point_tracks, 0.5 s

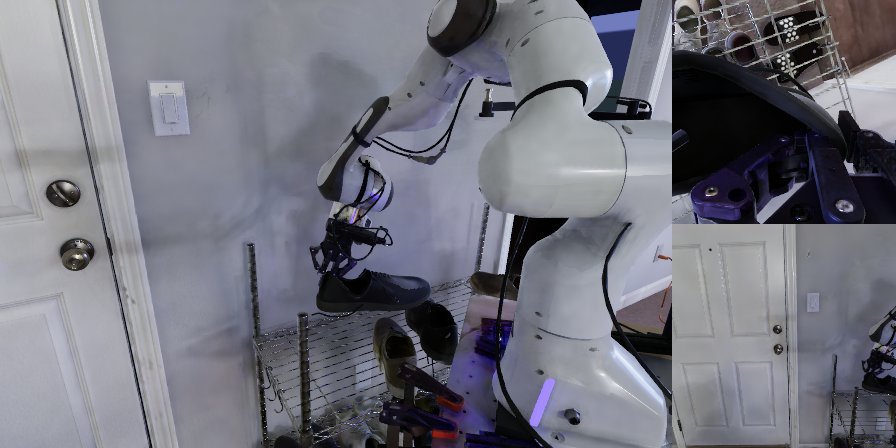R -31 157 1028, -31 94 11, -94 -28 -19, 15. Camera 471, 0 -94 -34
0: (338.3, 240.5, 1.015)
1: (330.6, 284.8, 1.032)
2: (318.0, 281.4, 1.025)

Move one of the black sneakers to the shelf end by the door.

0: (310.2, 243.1, 1.025)
1: (298.0, 283.5, 1.055)
2: (291.7, 280.0, 1.060)
